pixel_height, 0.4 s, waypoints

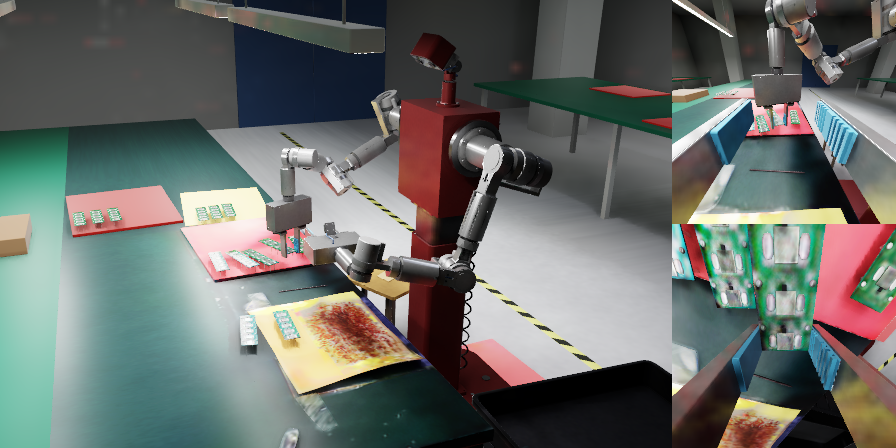R -140 787 1912, 1 100 -1, 74 0 67, 40. L -45 645 1705, -34 -1 94, 94 0 34, 57. Camera 860, 0 34 94, 100 0 0

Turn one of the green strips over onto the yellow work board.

R296238130461509476489 L320232215500500500501
